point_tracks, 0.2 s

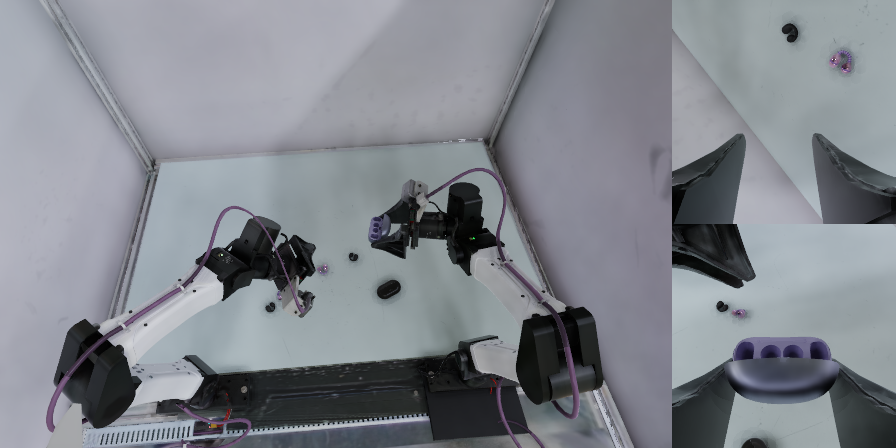R 96 15 865, -97 -7 24, 19 -81 55, 64. L -70 78 899, 67 14 73, -59 70 41, 49. Camera 956, -2 -56 -83
0: (433.4, 235.1, 0.837)
1: (376.0, 246.6, 0.842)
2: (381.0, 216.0, 0.889)
10: (264.3, 253.0, 0.811)
11: (297.8, 267.0, 0.913)
12: (314.2, 247.5, 0.884)

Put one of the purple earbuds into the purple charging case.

0: (433.4, 235.1, 0.837)
1: (377.2, 238.8, 0.853)
2: (379.8, 223.2, 0.877)
10: (277.4, 250.9, 0.830)
11: (296.2, 269.7, 0.939)
12: (316.9, 252.8, 0.924)
